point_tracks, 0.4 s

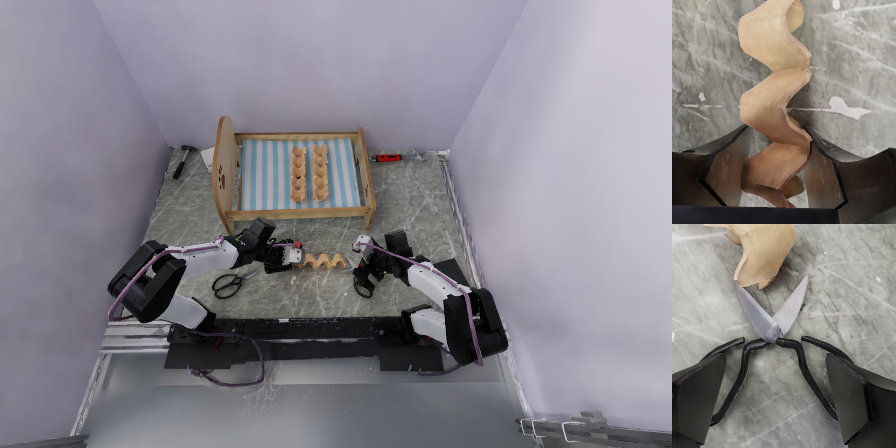R 89 154 1027, -68 10 73, 42 -76 49, 86. L -161 125 1021, 62 26 74, 0 94 -34, 43. Camera 974, 6 -51 -86
0: (392.4, 270.9, 0.940)
1: (356.9, 284.0, 1.001)
2: (368.9, 257.4, 1.053)
10: (257.8, 255.0, 0.932)
11: (286.7, 271.4, 1.010)
12: (287.7, 252.7, 1.031)

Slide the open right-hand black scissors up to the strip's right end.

0: (392.3, 271.0, 0.942)
1: (358.0, 282.0, 1.007)
2: (367.8, 259.8, 1.051)
10: (257.8, 255.0, 0.932)
11: (286.8, 270.9, 1.010)
12: (287.7, 253.2, 1.031)
